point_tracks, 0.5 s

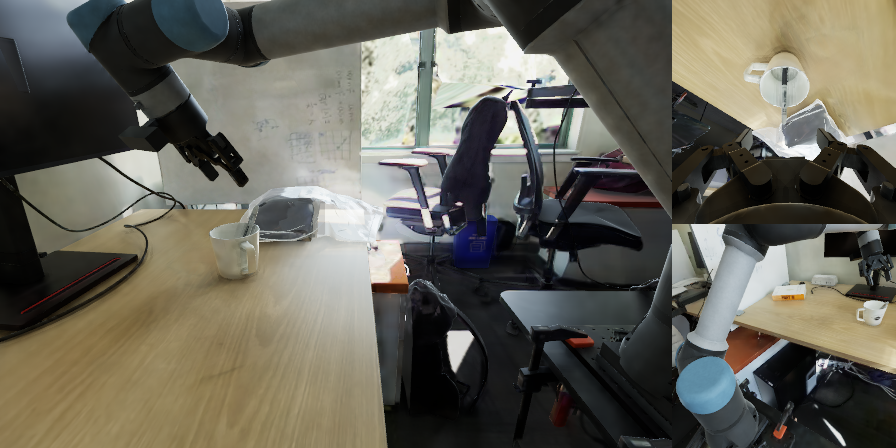R -201 -84 636, 36 64 68, -78 -19 60, 85. Camera 319, -1 -94 -33
0: (184.2, 124.3, 0.555)
1: (245.0, 181.8, 0.605)
2: (211.3, 175.6, 0.668)

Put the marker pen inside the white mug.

done
